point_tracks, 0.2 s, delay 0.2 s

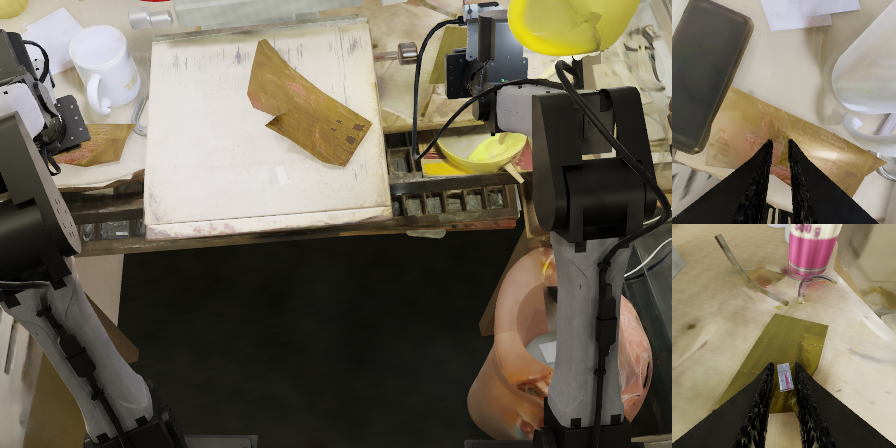R 203 -253 1070, -8 -43 90, 99 -11 3, 25. L -403 -124 1000, -18 2 98, 92 -36 17, 20. Camera 854, -2 -46 -89
0: (487.8, 80.0, 0.962)
1: (452.4, 62.7, 1.070)
2: (480.6, 59.8, 1.071)
10: (38.4, 125.4, 0.882)
11: (72.3, 134.2, 1.004)
12: (45.1, 143.6, 0.997)

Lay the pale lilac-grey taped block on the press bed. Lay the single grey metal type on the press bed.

0: (488.5, 80.0, 0.955)
1: (461.1, 63.2, 1.063)
2: (473.9, 61.9, 1.064)
10: (42.7, 118.3, 0.874)
11: (84.0, 132.8, 0.997)
12: (49.9, 144.4, 0.989)
